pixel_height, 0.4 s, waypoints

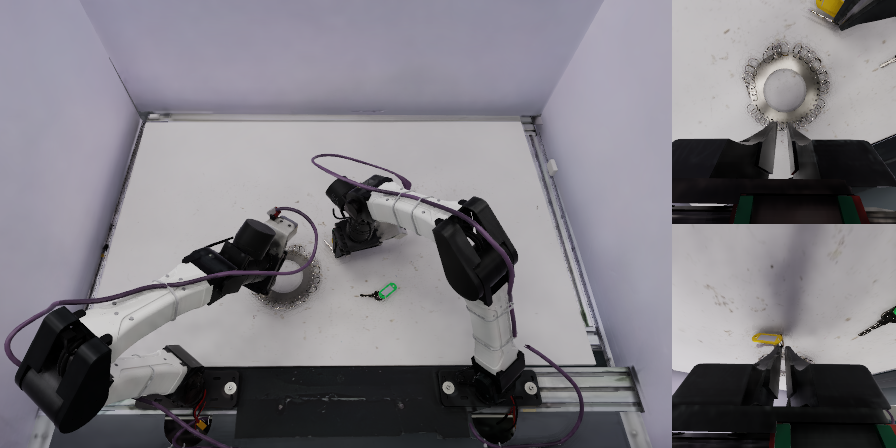R 11 913 478, -7 99 9, 31 11 -94, 4. L -144 873 390, 26 83 48, 88 1 -48, 15. Camera 946, 0 86 52, 100 0 0

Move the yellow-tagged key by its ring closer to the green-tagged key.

R337252030500500498496 L269278073500500500499
